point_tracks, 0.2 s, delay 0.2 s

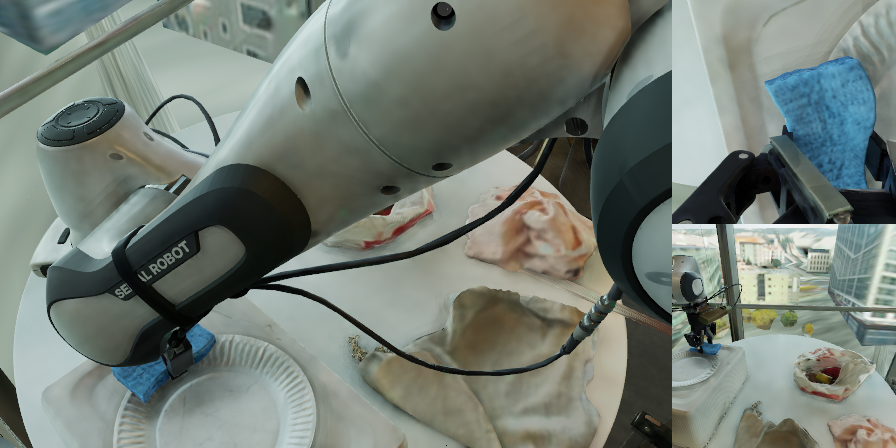R -201 153 723, 0 69 72, 62 57 -54, 48. Camera 813, 0 -70 -72
0: (143.5, 291.5, 0.636)
1: (153.2, 334.0, 0.741)
2: (180.6, 373.2, 0.705)

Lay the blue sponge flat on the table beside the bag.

0: (162.9, 312.7, 0.574)
1: (185.2, 365.4, 0.671)
2: (198.0, 383.5, 0.655)
